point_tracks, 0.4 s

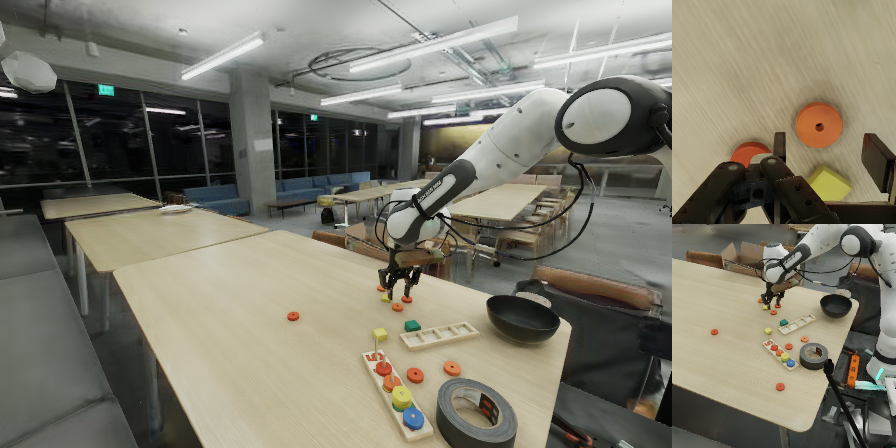R 201 229 868, 0 97 25, -96 7 -27, 52. Camera 488, -1 -97 -25
0: (400.5, 260.6, 0.837)
1: (408.4, 293.8, 0.877)
2: (388.2, 297.1, 0.858)

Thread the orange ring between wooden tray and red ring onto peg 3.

0: (400.2, 261.1, 0.837)
1: (408.2, 294.6, 0.876)
2: (388.1, 297.8, 0.857)
